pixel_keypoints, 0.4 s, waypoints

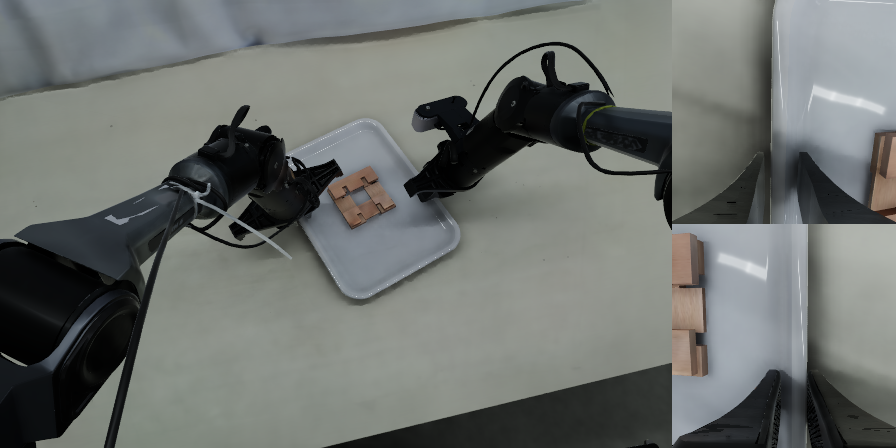R 139 -51 719, -34 35 87, 83 -32 45, 13. L -55 -16 701, 17 25 95, 84 -54 0, 13. Camera 653, 0 -43 -90

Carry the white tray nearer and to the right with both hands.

R725471397655525416665518409 L508537390528557410515569409
